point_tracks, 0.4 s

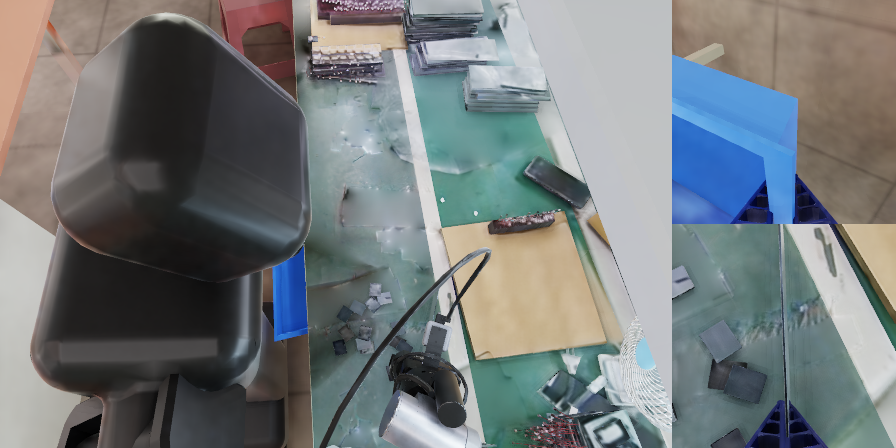R 172 259 843, 17 -14 98, 96 26 -13, 2. L -114 -22 1136, 28 76 58, -15 -57 81, 11. Camera 948, 0 -43 -90
0: (425.7, 386.7, 0.726)
1: (418.1, 353.9, 0.845)
2: (429.0, 357.2, 0.842)
10: (276.4, 178.4, 1.066)
11: (292.6, 212.4, 1.149)
12: (293.4, 218.9, 1.123)

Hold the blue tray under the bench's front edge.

0: (424.4, 387.5, 0.741)
1: (416.2, 355.0, 0.860)
2: (427.8, 358.5, 0.857)
10: (276.8, 201.6, 1.037)
11: (293.4, 236.2, 1.115)
12: (293.9, 240.8, 1.099)
